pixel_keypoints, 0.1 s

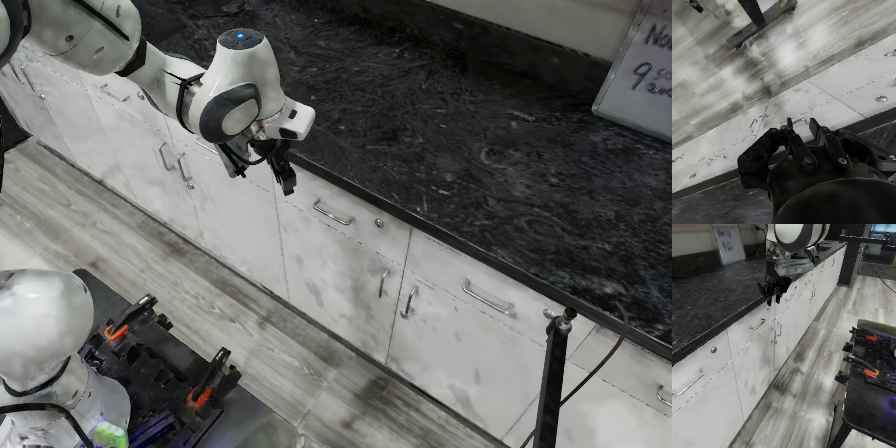R -106 -83 1041, 12 58 81, -44 -70 57, 35. Camera 790, 0 -63 -77

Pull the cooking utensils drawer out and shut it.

R446389471455467475446434477
